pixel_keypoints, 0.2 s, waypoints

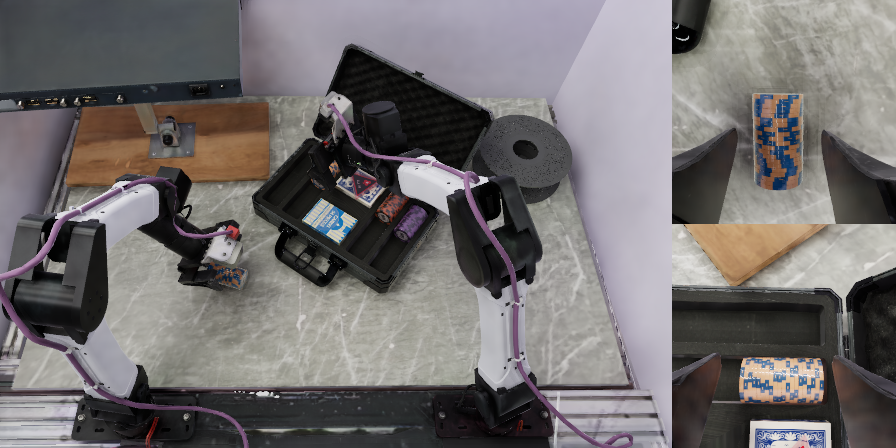R -25 -135 1080, -75 -22 63, 56 -71 42, 84. L -210 88 1003, 66 52 55, -31 85 -43, 66. Camera 958, 2 -51 -86

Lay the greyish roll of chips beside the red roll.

R541405467476413466509358466 L341521509384597508400543507
